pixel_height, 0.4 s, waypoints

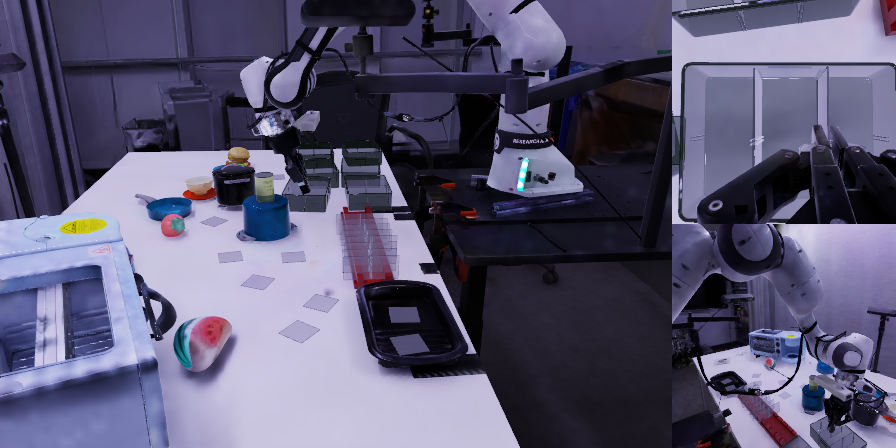R -83 484 1422, 37 93 -3, -8 -1 -100, 7. Camera 534, 0 38 92, 100 0 0

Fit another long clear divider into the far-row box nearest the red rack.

R306191044500500499493
